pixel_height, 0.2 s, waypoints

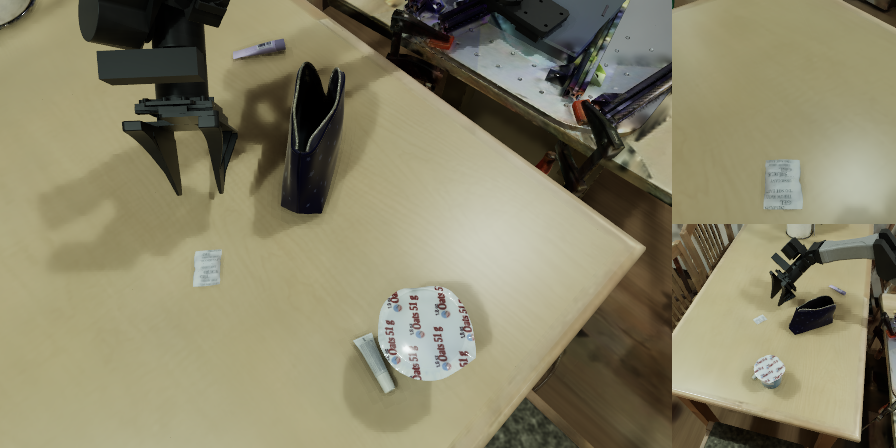R -176 476 288, 4 50 -86, -100 -1 -5, 49. Camera 542, -1 90 44, 100 2 0

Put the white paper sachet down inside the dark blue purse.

R200196061500500501499
